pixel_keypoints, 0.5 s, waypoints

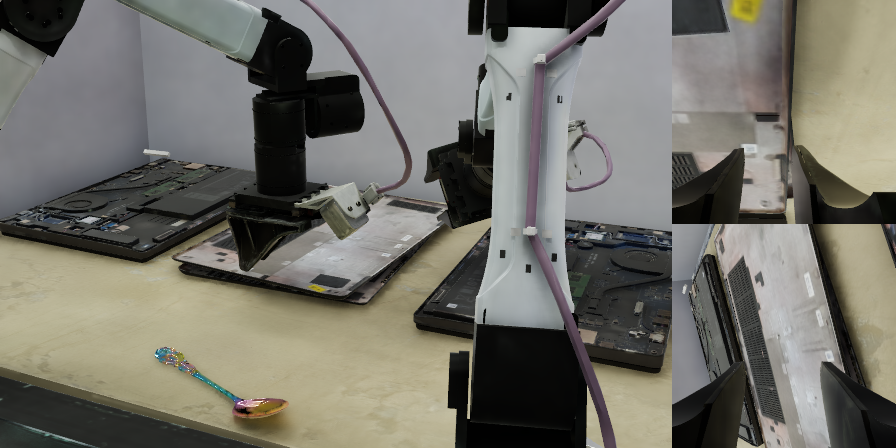R 131 -34 1075, -4 15 99, 29 95 -13, 45. L -90 39 1045, 3 94 33, -48 30 -82, 27. Camera 418, 0 -94 -33

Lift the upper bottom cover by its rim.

R622418503596412502610481504 L419399495411554496431538493
